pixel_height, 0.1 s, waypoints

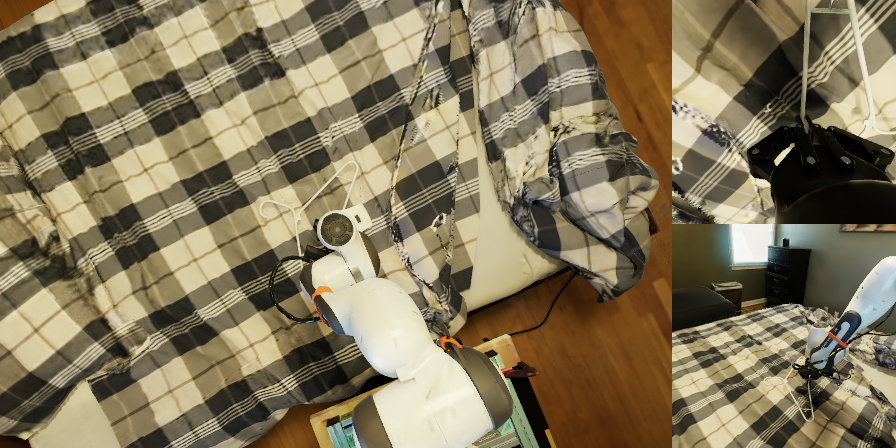R 3 1157 25, -1 100 1, -95 -1 31, 7. Camera 1192, 0 100 4, 100 0 0

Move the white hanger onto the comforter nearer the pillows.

R326233050498504499493
